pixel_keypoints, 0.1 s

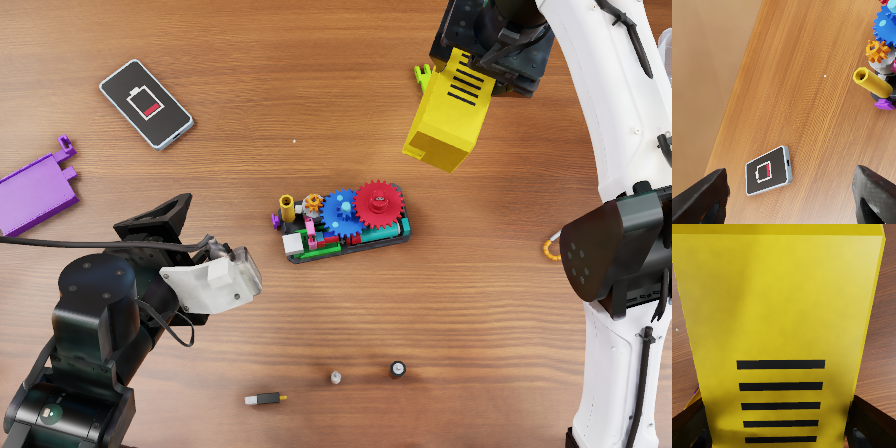R 142 -158 800, -16 27 95, 92 38 5, 61. L -143 2 768, 31 -64 70, 36 76 54, 59. Camera 906, 1 -31 -95

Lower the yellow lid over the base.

R651189491589267492619300487 L317629511383539512358447492
